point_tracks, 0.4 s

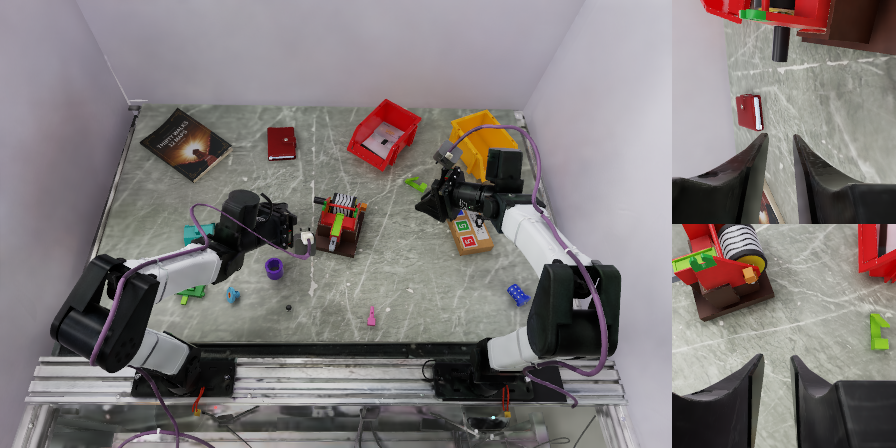R 190 -50 979, -78 -18 60, 54 -69 49, 24. L -116 -27 1005, 60 -29 75, -7 91 41, 22. Camera 953, 3 -52 -85
0: (475.2, 210.2, 0.907)
1: (418.0, 208.0, 0.968)
2: (426.9, 194.8, 0.990)
10: (244.6, 227.7, 0.916)
11: (284.5, 220.4, 1.014)
12: (284.9, 203.2, 0.997)

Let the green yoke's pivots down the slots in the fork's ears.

0: (496.0, 219.4, 0.867)
1: (443.9, 216.2, 0.960)
2: (458.0, 207.5, 0.978)
10: (240.4, 229.6, 0.899)
11: (271.8, 229.2, 1.011)
12: (269.0, 210.9, 1.006)
